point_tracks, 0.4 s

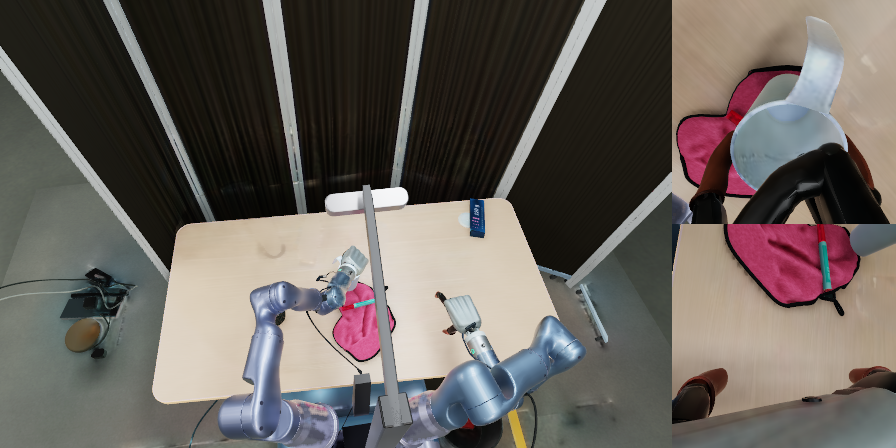R 331 279 1274, -43 29 85, -16 -96 24, 94, tips -9 77 137, -12 157 142, -21 86 87, -36 86 75, -51 88 65. L 48 171 1422, 2 66 75, 61 -60 51, 74, tips 31 79 127, 47 142 138, 39 78 83, 51 81 67, 66 79 55. Camera 1397, -3 -57 -82
0: (470.6, 309.9, 1.172)
1: (447.4, 333.2, 1.260)
2: (438.9, 295.9, 1.288)
3: (-0.009, 0.077, 0.137)
4: (-0.012, 0.157, 0.142)
5: (-0.021, 0.086, 0.087)
6: (-0.036, 0.086, 0.075)
7: (-0.051, 0.088, 0.065)
10: (350.0, 252.3, 1.332)
11: (357.8, 264.5, 1.446)
12: (341.6, 282.7, 1.398)
13: (0.031, 0.079, 0.127)
14: (0.047, 0.142, 0.138)
15: (0.039, 0.078, 0.083)
16: (0.051, 0.081, 0.067)
17: (0.066, 0.079, 0.055)

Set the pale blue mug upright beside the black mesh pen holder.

0: (470.6, 309.8, 1.172)
1: (447.5, 334.0, 1.260)
2: (438.7, 295.1, 1.289)
10: (333.1, 261.8, 1.318)
11: (338.2, 277.2, 1.422)
12: (329.6, 286.9, 1.398)
14: (0.047, 0.141, 0.138)
